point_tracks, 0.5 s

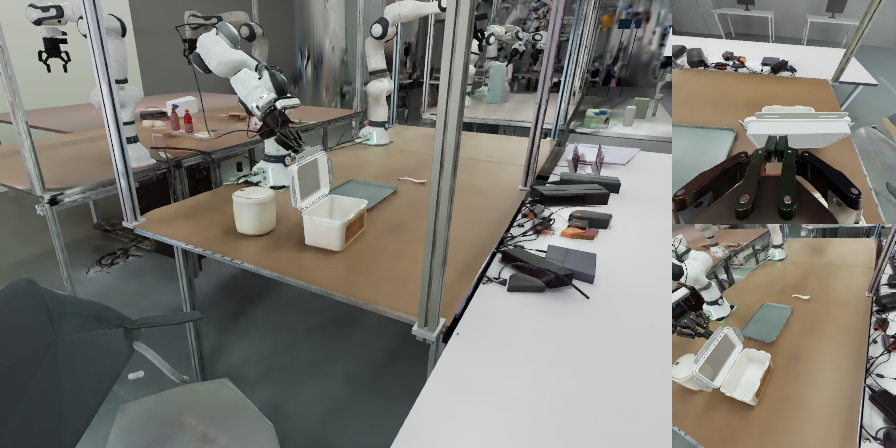R -105 -224 1441, 62 78 -6, -45 29 -85, 0. Camera 601, 0 -92 -39
0: (282.3, 129.2, 1.448)
1: (306.1, 156.3, 1.449)
2: (303.0, 157.3, 1.432)

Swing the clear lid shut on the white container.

0: (308.8, 124.3, 1.394)
1: (325.9, 157.8, 1.419)
2: (323.2, 159.0, 1.402)
